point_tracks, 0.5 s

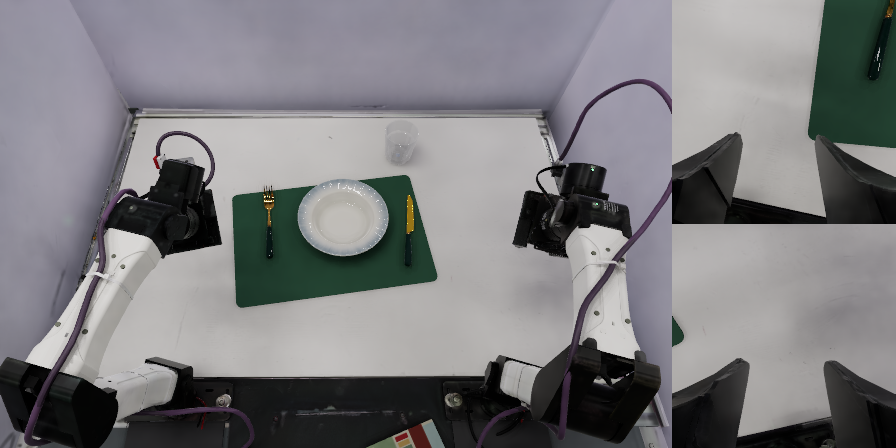R 386 40 888, 14 5 99, 96 24 -15, 56. L -267 30 877, -15 -2 99, 97 -19 15, 54. Camera 953, 0 -51 -86
0: (557.5, 244.1, 0.770)
1: (516.9, 239.7, 0.894)
2: (557.3, 249.5, 0.883)
10: (184.0, 243.8, 0.758)
11: (214.6, 236.2, 0.882)
12: (175.1, 243.7, 0.871)

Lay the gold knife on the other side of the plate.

0: (557.4, 244.0, 0.770)
1: (516.8, 239.6, 0.894)
2: (557.4, 249.6, 0.883)
10: (145.3, 249.3, 0.764)
11: (183.0, 244.4, 0.888)
12: (143.1, 251.9, 0.878)
